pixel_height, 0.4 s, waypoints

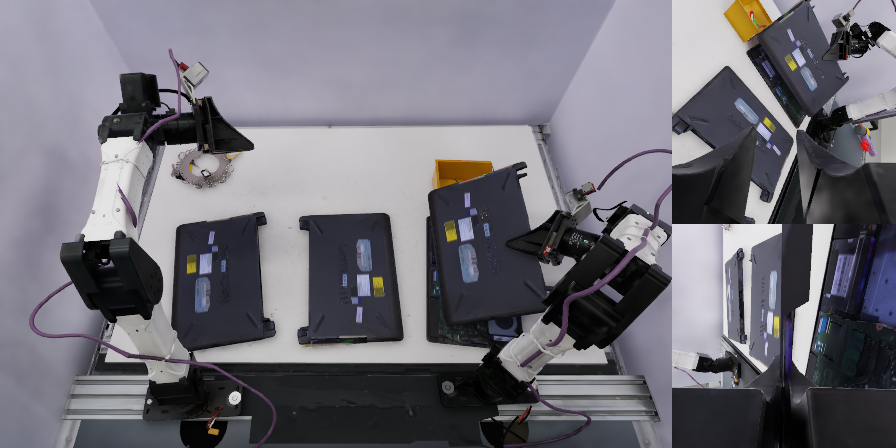R 348 782 434, -71 39 59, 51 86 5, 2. L -194 613 570, 93 23 30, 37 -73 -57, 36. Camera 950, -2 85 53, 100 3 0

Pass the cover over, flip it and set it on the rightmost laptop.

R511245169494507521498 L246143337500500500501
